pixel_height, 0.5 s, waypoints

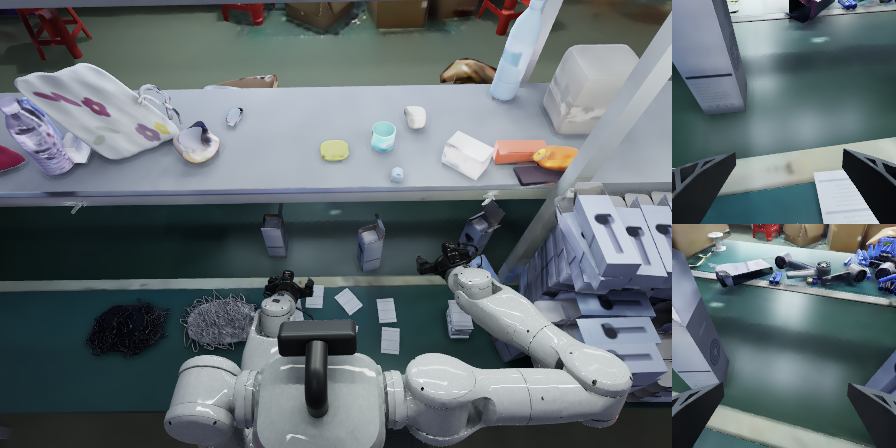R 280 1071 622, -19 58 79, 97 -2 24, 89. L -156 1199 609, 10 62 78, 99 1 -13, 90. Camera 1290, -1 82 57, 100 2 0

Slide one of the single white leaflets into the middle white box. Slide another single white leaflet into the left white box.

L313299049490493500500
